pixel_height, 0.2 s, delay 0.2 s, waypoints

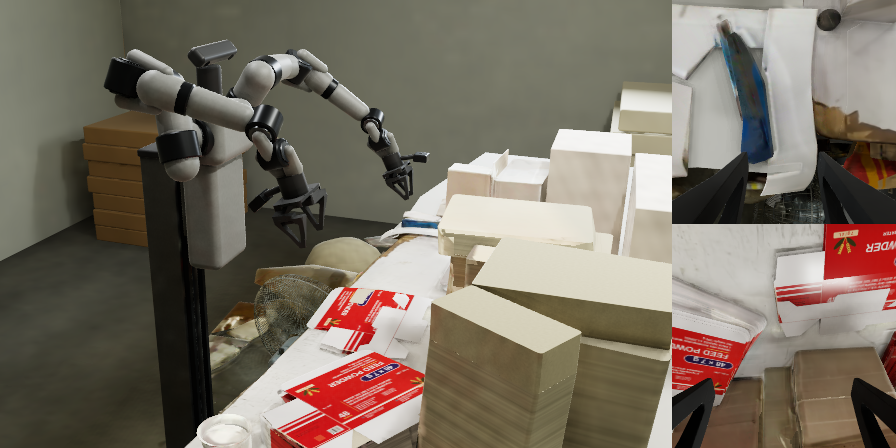R -54 567 1496, 30 95 -2, 37 -10 92, 85. L 219 722 2248, 42 90 -16, -34 -1 -94, 44. Camera 841, 0 34 94, 100 0 0

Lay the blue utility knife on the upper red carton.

R310234274500500500502 L408195112502499502501
